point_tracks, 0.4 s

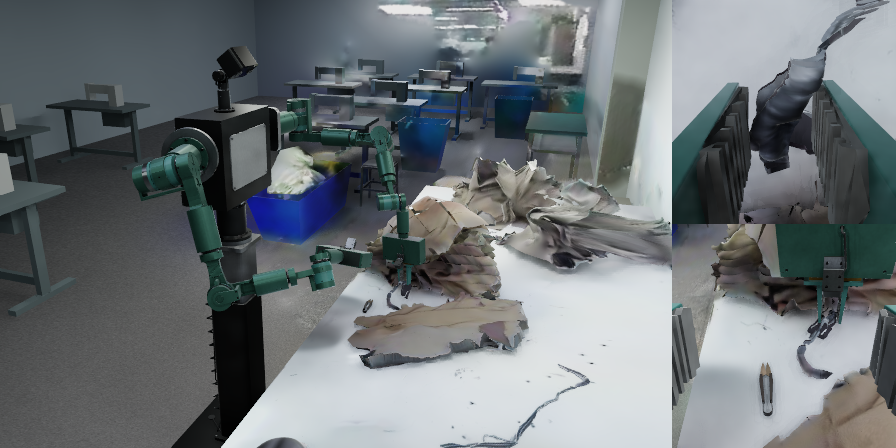R 71 101 1892, 40 3 92, 91 15 -40, 62. L 249 203 2141, 6 95 30, -81 -12 57, 23. Camera 1015, 0 -94 -34
0: (343.8, 256.2, 1.782)
1: (346.6, 253.3, 1.908)
2: (370.2, 257.7, 1.876)
10: (403.8, 248.8, 2.106)
11: (399.6, 278.9, 2.154)
12: (410.0, 281.0, 2.129)

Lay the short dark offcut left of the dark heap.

0: (343.4, 256.9, 1.783)
1: (346.3, 254.0, 1.909)
2: (369.7, 258.4, 1.876)
10: (403.3, 243.4, 2.093)
11: (401.6, 274.3, 2.134)
12: (406.6, 275.3, 2.123)
